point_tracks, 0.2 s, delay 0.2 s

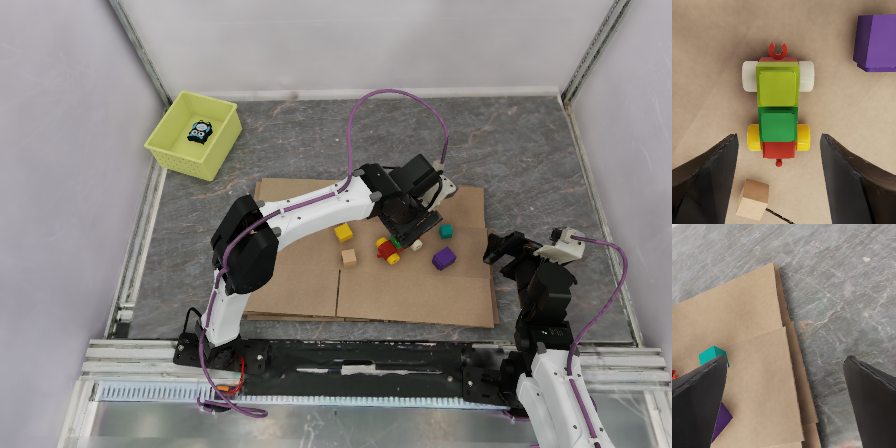R 371 42 936, 14 -74 66, 92 35 20, 85. L 146 14 970, 41 21 89, 53 74 -42, 59. Camera 977, -4 -47 -88
0: (520.0, 291.7, 0.856)
1: (491.0, 235.2, 0.925)
2: (533.0, 252.2, 0.946)
10: (385.7, 218.3, 0.863)
11: (413.6, 244.3, 0.953)
12: (392.2, 217.3, 0.986)

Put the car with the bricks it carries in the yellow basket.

10: (385.2, 222.1, 0.880)
11: (413.0, 246.9, 0.970)
12: (392.2, 220.4, 1.002)
